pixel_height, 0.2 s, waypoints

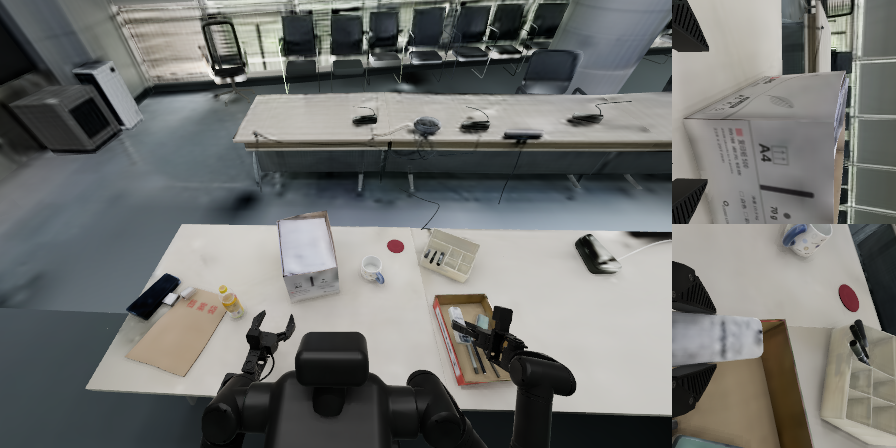R 448 1047 420, -24 72 65, 95 31 0, 49. L -257 1056 487, 17 25 95, 99 -2 -17, 108. Camera 1166, -2 74 67, 100 3 0

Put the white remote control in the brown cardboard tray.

R469336115498500503458
